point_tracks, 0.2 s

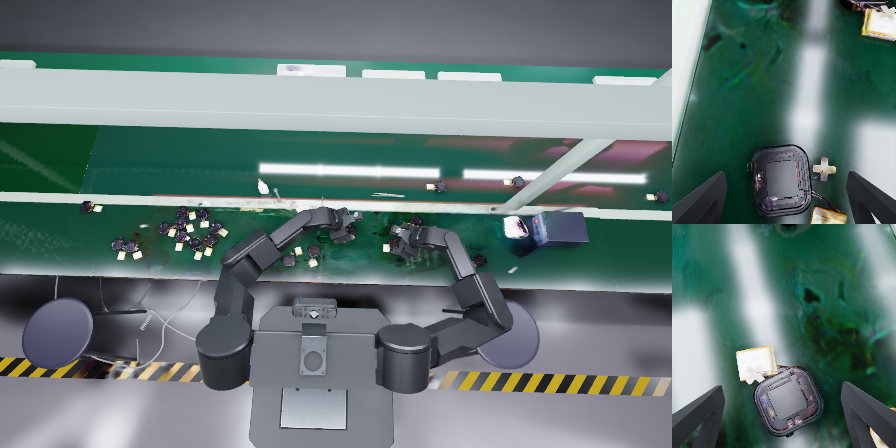R 219 67 1271, -56 12 82, 27 -91 32, 73. L 52 18 1293, 56 21 80, 12 94 -33, 75. Camera 1261, 1 -33 -95
0: (420.5, 239.6, 1.173)
1: (392.8, 254.2, 1.256)
2: (398.2, 230.7, 1.286)
10: (331.7, 221.9, 1.197)
11: (351.6, 241.0, 1.278)
12: (348.3, 217.1, 1.309)

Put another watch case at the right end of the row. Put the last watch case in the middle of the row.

0: (420.5, 239.4, 1.177)
1: (393.1, 254.5, 1.260)
2: (398.2, 230.6, 1.290)
10: (331.7, 223.2, 1.200)
11: (352.3, 241.4, 1.281)
12: (347.9, 217.4, 1.312)
